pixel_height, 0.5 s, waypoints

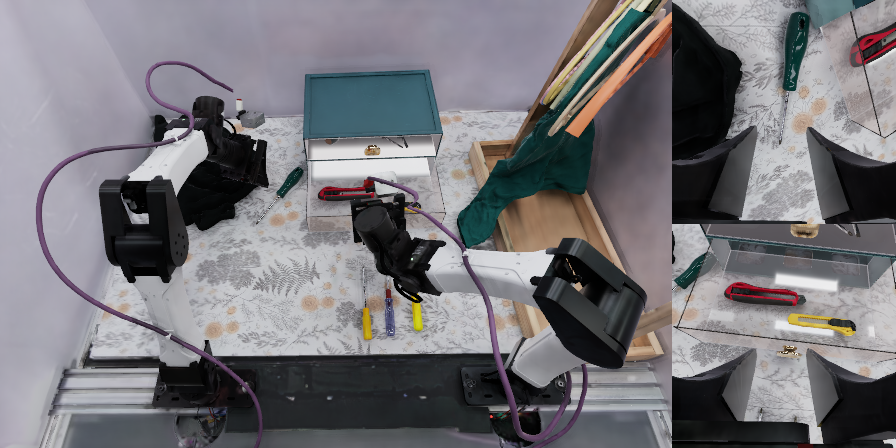R 60 725 461, -11 36 92, 99 -2 13, 55. L -215 754 589, 42 82 39, 87 -25 -42, 51. Camera 853, -3 85 52, 100 3 0

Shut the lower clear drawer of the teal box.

R370213048504508503509 L258173106505500497501
